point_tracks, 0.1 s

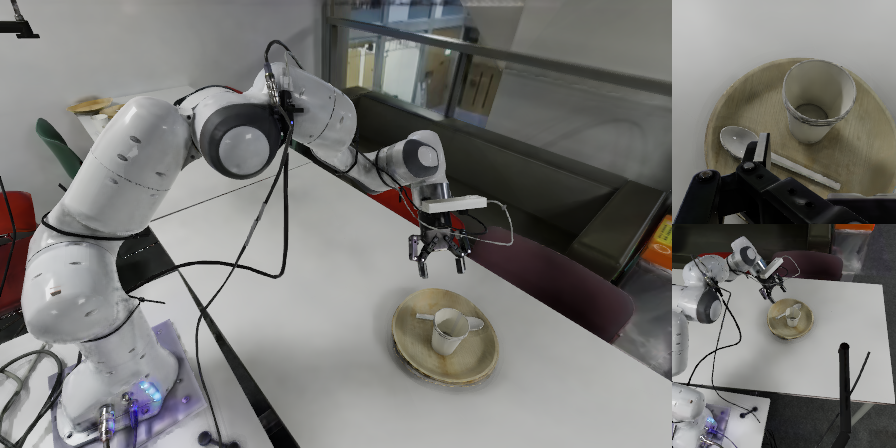R 252 123 777, 13 99 -10, -98 11 -18, 87. Camera 759, 3 -78 -62
0: (435.5, 226.0, 0.789)
1: (464.4, 273.5, 0.787)
2: (422.3, 279.8, 0.768)

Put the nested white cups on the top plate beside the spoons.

0: (435.3, 225.4, 0.787)
1: (464.0, 273.1, 0.785)
2: (421.6, 279.2, 0.766)
